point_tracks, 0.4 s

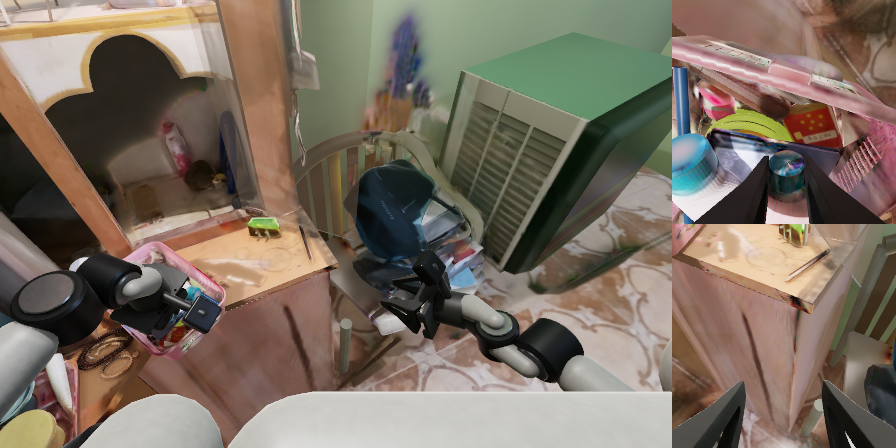R 105 129 614, -77 -8 63, 54 -61 58, 49. L -292 162 577, -11 60 79, -32 73 -60, 22. Base. Camera 578, -1 -69 -72
0: (457.6, 309.2, 0.538)
1: (384.2, 307.8, 0.594)
2: (400.4, 280.5, 0.634)
10: (143.9, 285.8, 0.482)
11: (160.4, 328.4, 0.564)
12: (175.6, 306.6, 0.590)
base: (0.000, 0.000, 0.000)

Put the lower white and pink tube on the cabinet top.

0: (457.6, 309.2, 0.538)
1: (384.1, 307.8, 0.594)
2: (400.6, 280.3, 0.634)
10: (144.4, 285.1, 0.480)
11: (165.7, 321.8, 0.569)
12: (173.0, 311.5, 0.581)
